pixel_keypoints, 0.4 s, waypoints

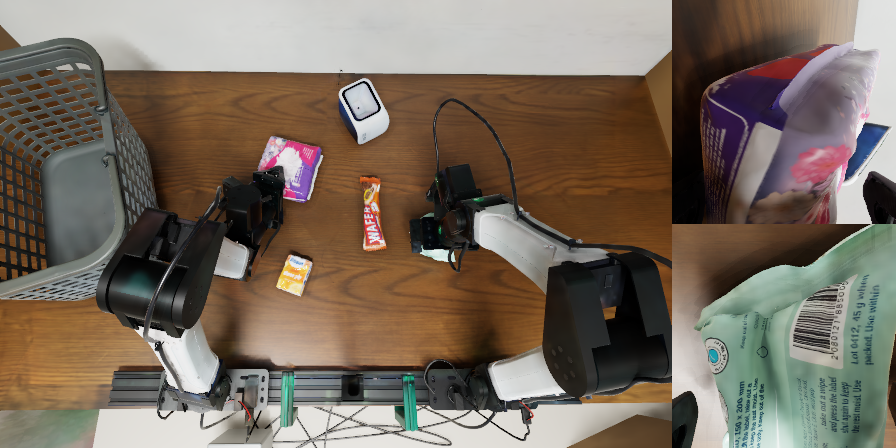R 217 34 805, -3 19 98, 100 -5 4, 91. L -129 -90 820, 24 -65 72, 14 -71 -69, 75. Camera 789, 1 -33 -94

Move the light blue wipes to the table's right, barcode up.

R617509500572525500625521500 L425486512446411514444461512
